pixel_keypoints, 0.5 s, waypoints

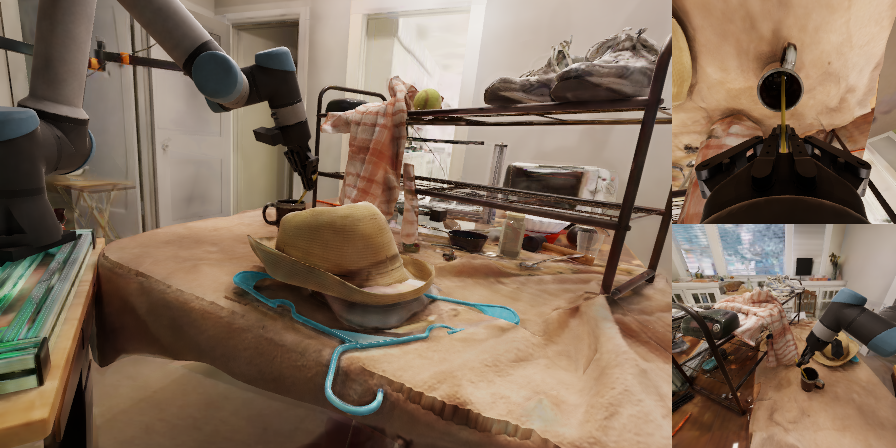R -70 -103 879, 20 84 51, -59 -31 75, 7. Camera 237, 7 -97 -22

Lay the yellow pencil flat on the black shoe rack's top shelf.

R474295474488371482485368477
